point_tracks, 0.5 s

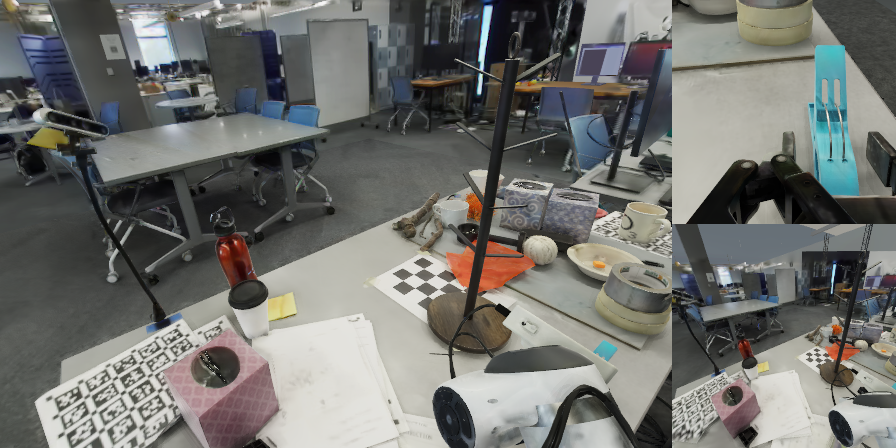R 418 262 558, 84 11 53, 46 38 -80, 56. Camera 539, -6 -88 -46
0: (547.5, 389.1, 0.494)
1: (559.8, 362.0, 0.589)
2: (607.6, 396.3, 0.527)

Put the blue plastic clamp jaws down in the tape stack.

0: (567.5, 362.7, 0.484)
1: (560.0, 349.6, 0.594)
2: (623.2, 392.9, 0.516)
